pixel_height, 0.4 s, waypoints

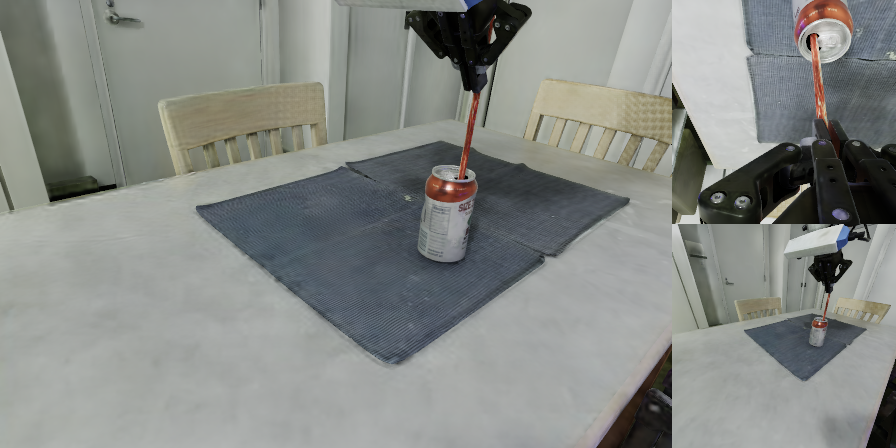R 159 76 512, 41 83 38, -68 0 74, 7. Camera 317, 2 46 89, 100 -4 0

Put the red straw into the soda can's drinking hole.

R469109207500500500494
